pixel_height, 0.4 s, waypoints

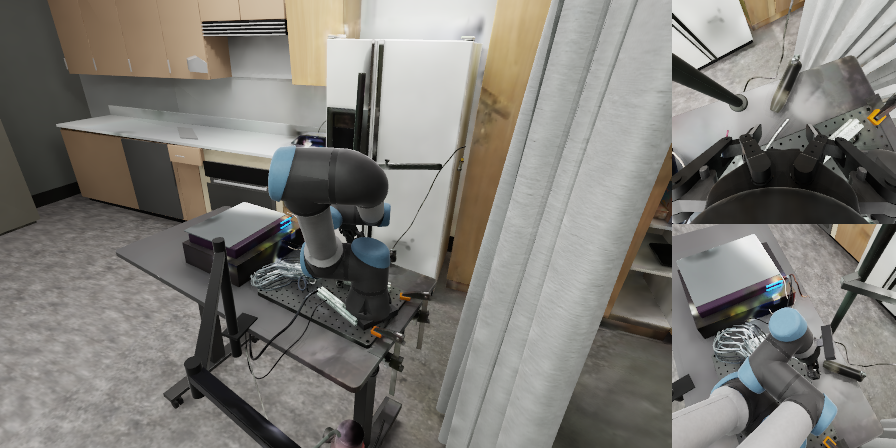R 74 675 1187, 29 94 20, 58 0 -82, 70. Camera 785, 0 44 90, 100 0 0

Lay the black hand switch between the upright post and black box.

R357247107501503499499
